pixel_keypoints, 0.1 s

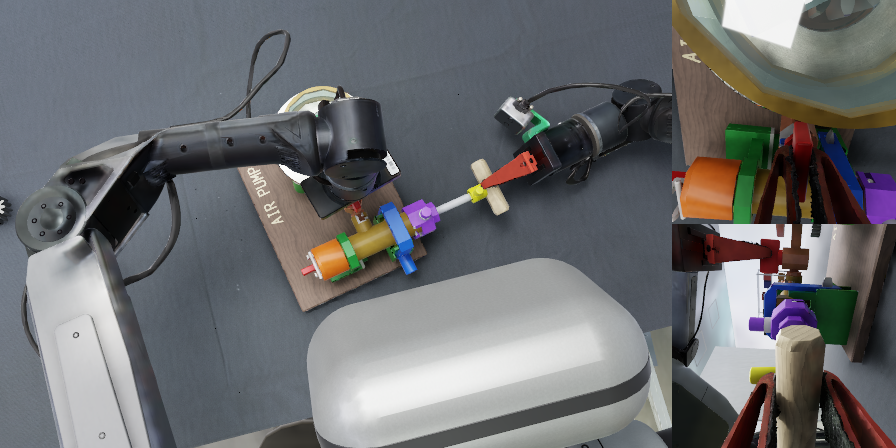R 205 -51 979, -90 43 -9, -3 13 99, 19. L 20 -37 936, 1 17 99, 87 -49 7, 7. Camera 1037, 0 -17 -98

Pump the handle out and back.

R744378499667432511663436492 L516423500522451500509463500
